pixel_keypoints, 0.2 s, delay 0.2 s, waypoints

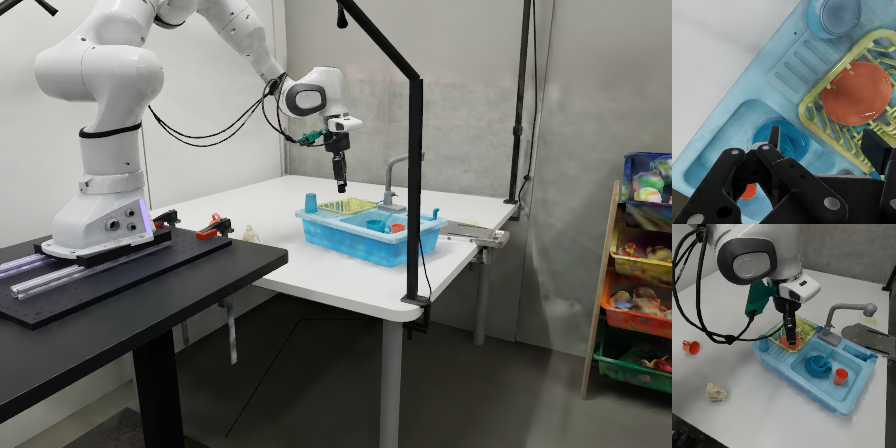R 20 -105 1421, 13 95 28, 7 -29 95, 75. Camera 468, 0 -96 -28

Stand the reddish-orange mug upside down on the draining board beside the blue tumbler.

R451388520460450517467441510
